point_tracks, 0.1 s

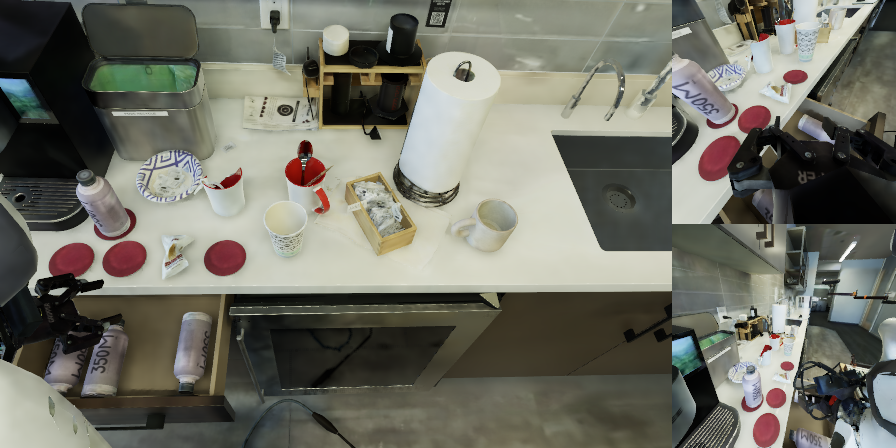R -422 144 828, 60 -13 79, 59 74 -33, 77. Camera 1047, 5 -56 -82
0: (36.9, 320.2, 0.733)
1: (99.1, 280.8, 0.844)
2: (120.8, 322.0, 0.812)

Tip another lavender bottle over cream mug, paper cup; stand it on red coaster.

0: (35.2, 317.2, 0.735)
1: (107.7, 292.9, 0.845)
2: (111.8, 341.8, 0.804)
